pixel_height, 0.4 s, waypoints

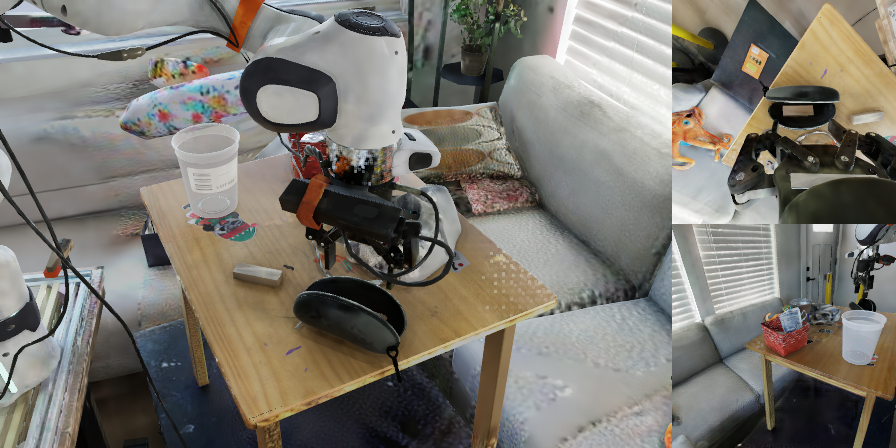R 33 551 651, 0 100 0, -89 1 45, 88. Camera 647, 0 58 81, 100 0 0

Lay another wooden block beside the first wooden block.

R358316021500500501501
